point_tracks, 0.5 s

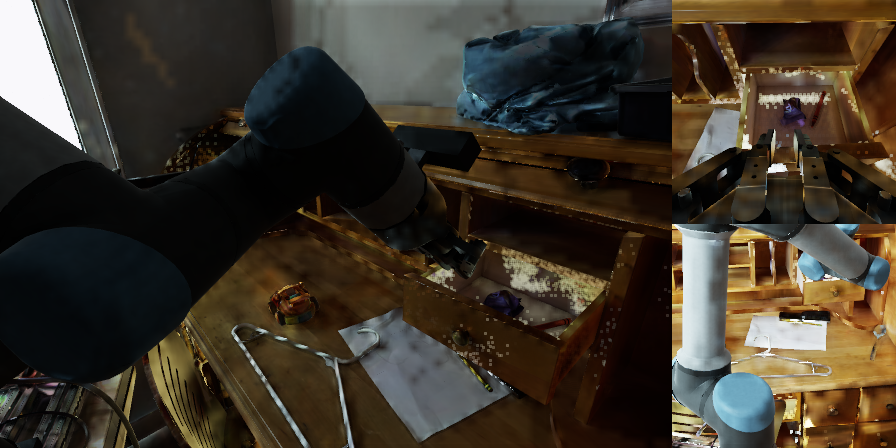R 144 46 432, 60 47 64, 58 28 -76, 21. Camera 504, -6 -92 -39
0: (407.0, 213.0, 0.356)
1: (440.3, 255.6, 0.448)
2: (468.1, 267.7, 0.417)

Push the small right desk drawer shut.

0: (344.6, 292.0, 0.348)
1: (405.5, 315.1, 0.430)
2: (417.4, 323.7, 0.415)
